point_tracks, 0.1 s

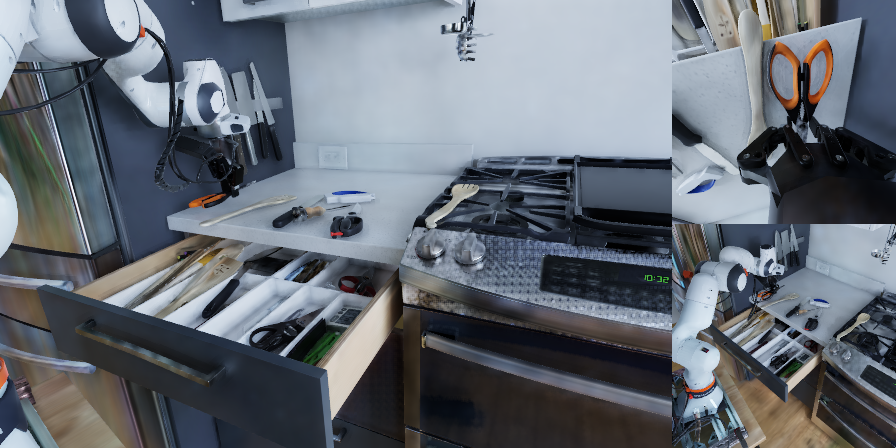R -292 -92 1134, 7 84 54, -77 -30 57, 37. Camera 318, -6 -94 -33
0: (220.8, 150.3, 1.069)
1: (236.9, 193.5, 1.118)
2: (224.2, 188.3, 1.150)

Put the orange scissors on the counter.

0: (223.0, 157.0, 1.081)
1: (234.5, 198.0, 1.139)
2: (230.0, 196.0, 1.151)
